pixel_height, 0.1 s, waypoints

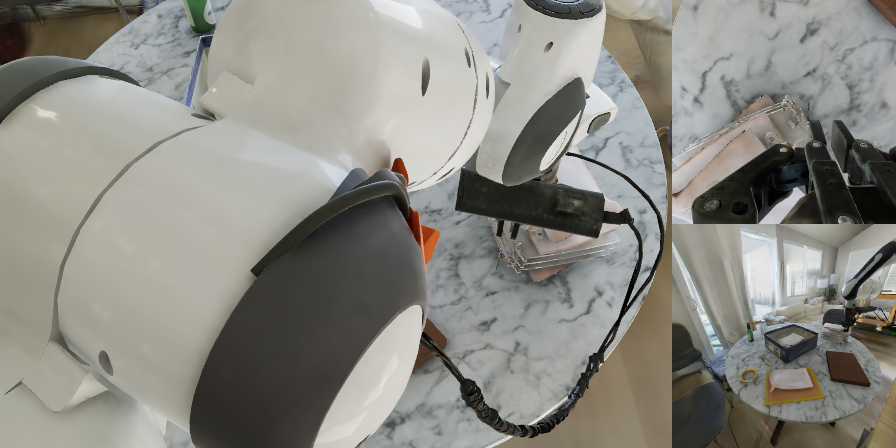R 151 734 471, -1 100 -2, -96 -1 29, 14. Camera 869, -7 83 55, 100 9 0

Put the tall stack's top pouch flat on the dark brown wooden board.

R508230121502500499501
